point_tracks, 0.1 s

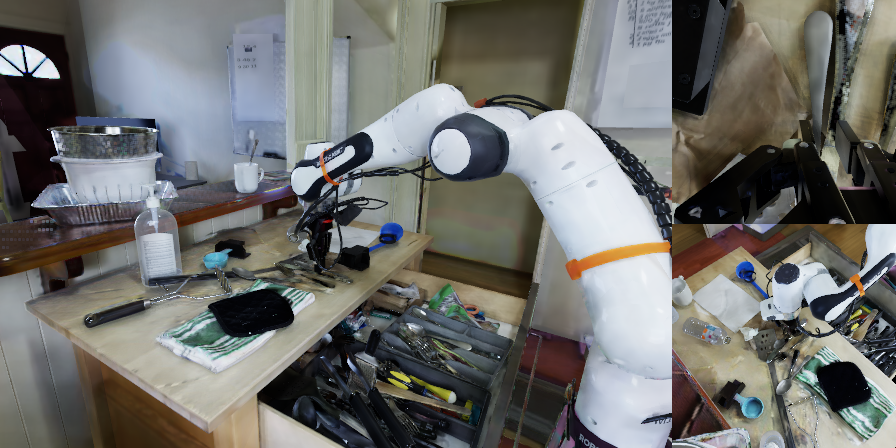R -46 120 1084, -1 96 29, -34 27 -90, 23. Camera 464, 2 -95 -30
0: (320.0, 226.0, 1.049)
1: (322.7, 263.4, 1.103)
2: (317.1, 269.0, 1.064)

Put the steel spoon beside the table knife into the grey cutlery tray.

0: (318.6, 227.3, 1.054)
1: (321.0, 264.2, 1.110)
2: (315.6, 270.0, 1.071)
